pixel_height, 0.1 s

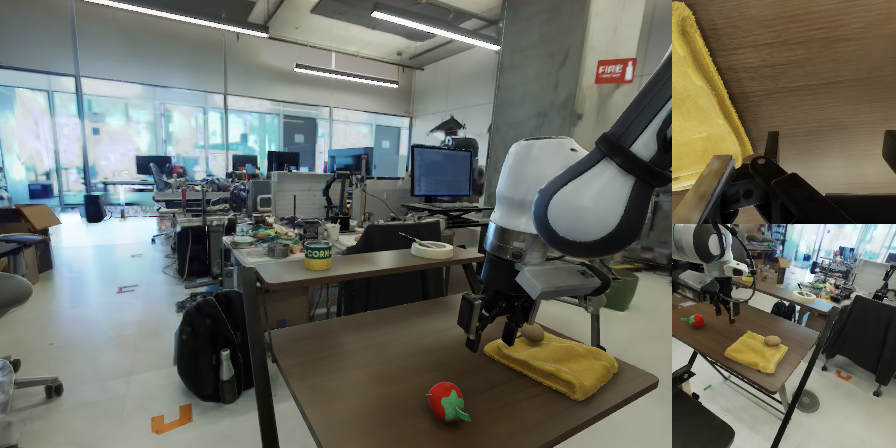R 275 296 519, -5 99 11, -94 -1 -33, 76. Camera 366, 1 17 98, 100 -3 0

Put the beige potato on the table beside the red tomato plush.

R518329079497532502494
